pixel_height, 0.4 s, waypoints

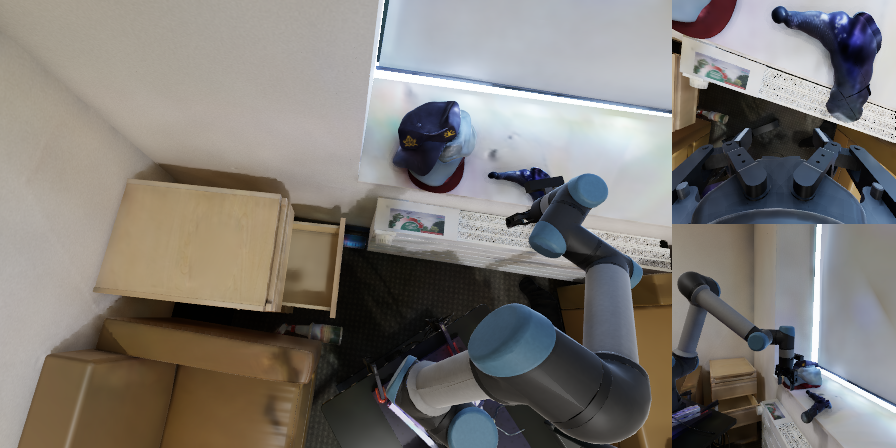R 547 1068 270, -1 100 0, 99 1 16, 85. Camera 1226, 0 97 24, 100 0 0

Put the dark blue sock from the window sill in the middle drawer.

R557189146500498500501
